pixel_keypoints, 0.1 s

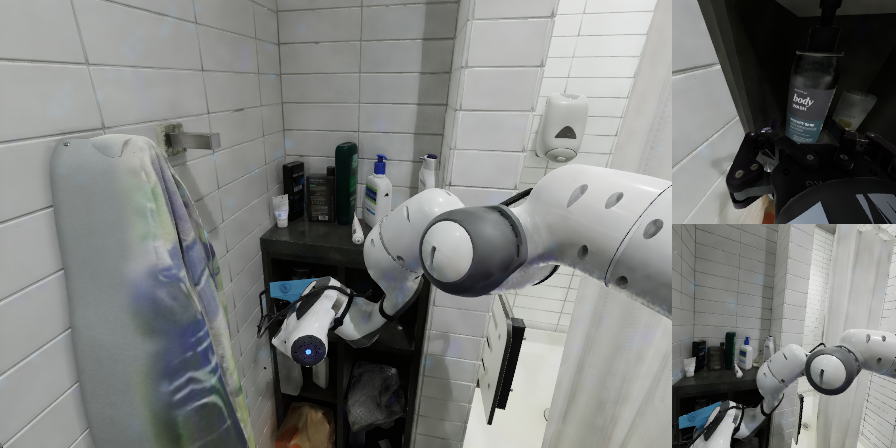R -101 222 996, -14 -8 99, 99 -7 13, 88. Camera 663, 0 -92 -38

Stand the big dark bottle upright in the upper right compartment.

R469628524449611523485607520
